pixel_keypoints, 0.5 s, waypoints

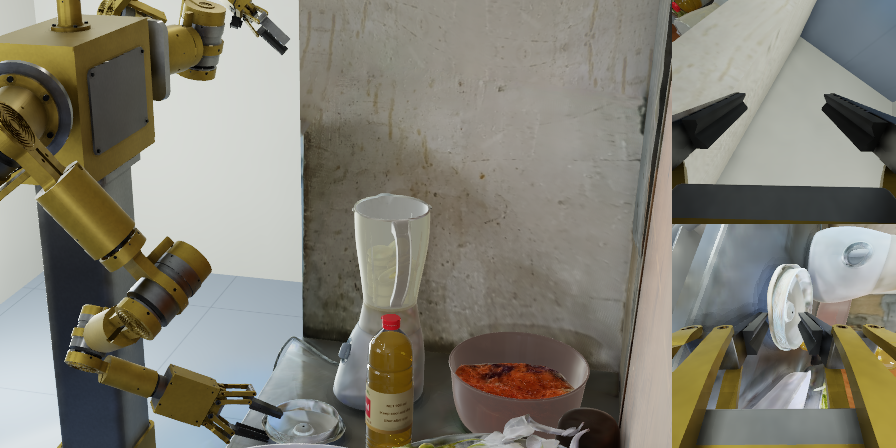R -125 373 1917, 82 37 44, 48 -87 -16, 40. L -110 -400 2349, 73 68 5, -9 3 100, 91. Camera 1060, 0 -94 -35

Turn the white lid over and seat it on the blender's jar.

R379769500432803499437790502 L414185500451246500454232500
